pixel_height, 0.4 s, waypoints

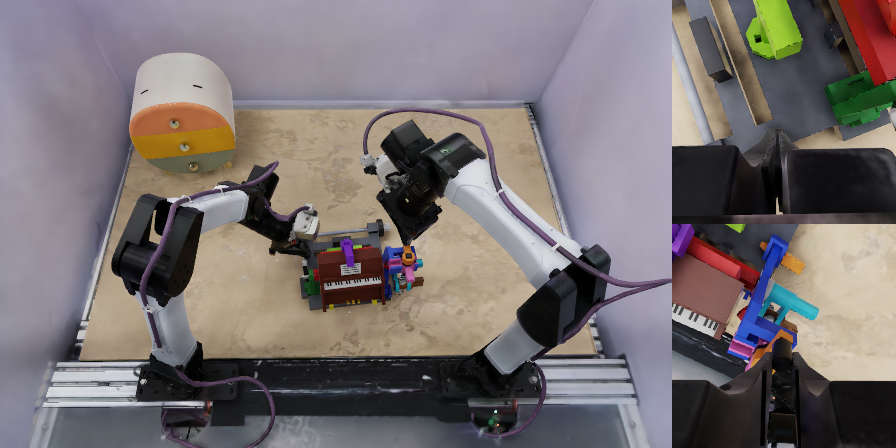R 142 763 401, -17 98 13, 79 5 61, 16. L -62 926 440, 79 58 -19, -22 -3 -98, 0. Camera 966, 0 87 49, 100 0 0

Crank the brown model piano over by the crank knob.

R416238200495500498484 L301260016497498511500
